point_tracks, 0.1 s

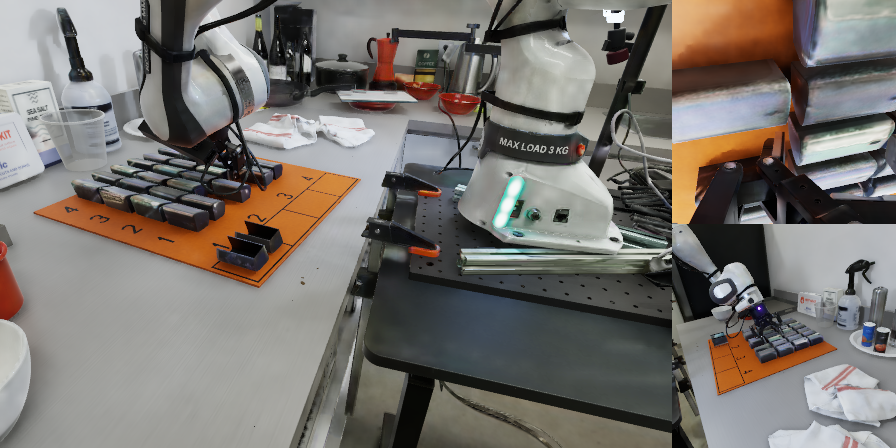R -251 -113 809, -13 55 82, -88 -45 16, 75. Camera 350, 5 -87 -50
0: (208.4, 126.5, 0.711)
1: (235.5, 179.8, 0.802)
2: (197.8, 160.5, 0.817)

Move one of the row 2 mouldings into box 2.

0: (208.0, 129.1, 0.711)
1: (235.1, 182.0, 0.802)
2: (197.7, 163.3, 0.817)
